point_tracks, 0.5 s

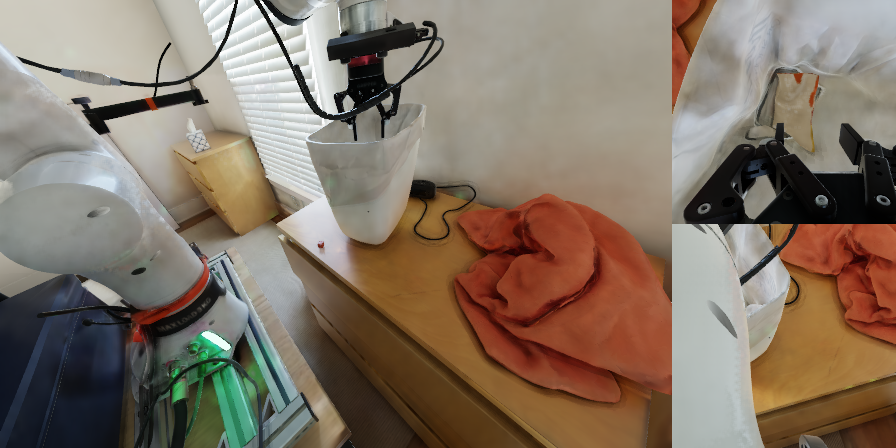R 78 -208 513, 14 84 53, -98 4 20, 59. Camera 430, -16 -77 -61
0: (365.7, 73.9, 0.450)
1: (386.4, 133.3, 0.505)
2: (352.5, 137.3, 0.521)

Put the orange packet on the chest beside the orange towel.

0: (366.8, 113.0, 0.496)
1: (384.5, 163.6, 0.552)
2: (355.8, 166.1, 0.567)
